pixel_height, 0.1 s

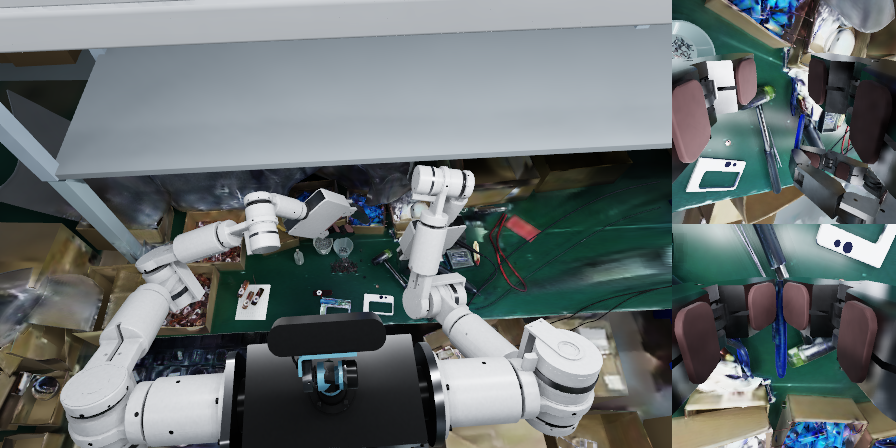R 219 1185 541, -16 99 -3, -97 -16 -18, 15. L 51 1093 658, 54 78 32, 73 -62 29, 53. Camera 1277, -1 86 52, 100 2 0

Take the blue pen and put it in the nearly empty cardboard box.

R410270101500501502500 L358225184500500500499
